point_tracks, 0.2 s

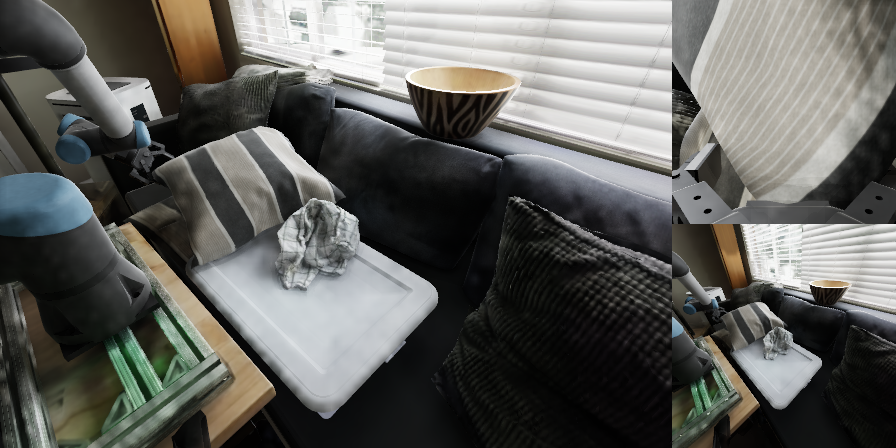R -576 -182 1155, 73 37 58, -20 92 -33, 85. Camera 441, -6 -79 -61
0: (130.3, 153.8, 1.085)
1: (173.6, 157.7, 1.172)
2: (162.4, 184.4, 1.138)

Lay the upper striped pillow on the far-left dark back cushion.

0: (125.5, 149.8, 1.061)
1: (170.7, 145.4, 1.123)
2: (163.7, 176.1, 1.122)
